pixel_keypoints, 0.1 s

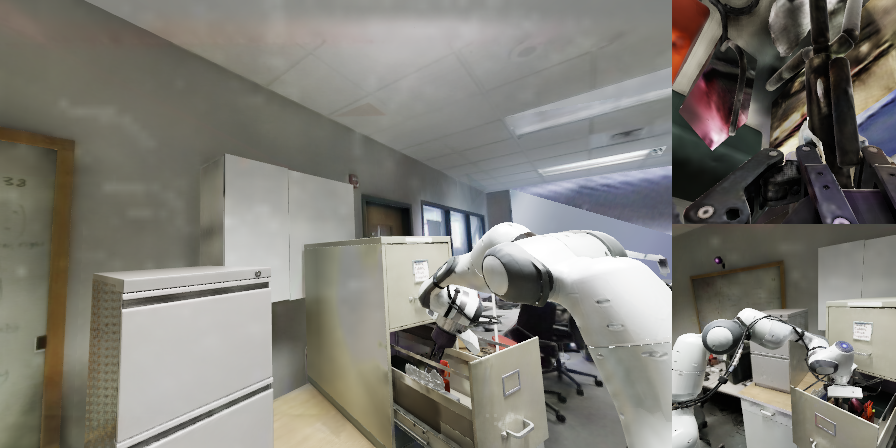R 319 508 930, -35 93 9, -42 -7 -91, 24. Camera 729, -3 -99 10

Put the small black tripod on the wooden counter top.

R606651495593696485593700509
